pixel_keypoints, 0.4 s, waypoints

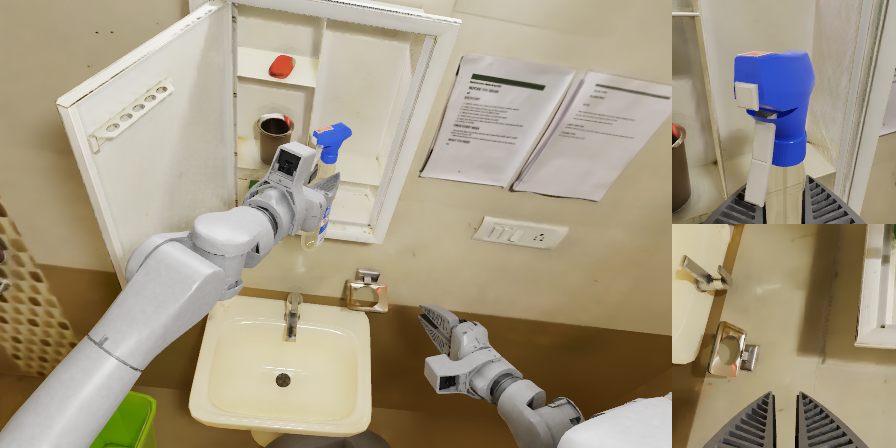R 185 183 970, -35 -33 87, -2 -93 -36, 17. L -19 -85 826, 34 -36 87, 90 40 -18, 29. Camera 1257, 16 -64 -75

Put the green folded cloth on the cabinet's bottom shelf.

R623682500589646501590619499 L477350410518335420497320418
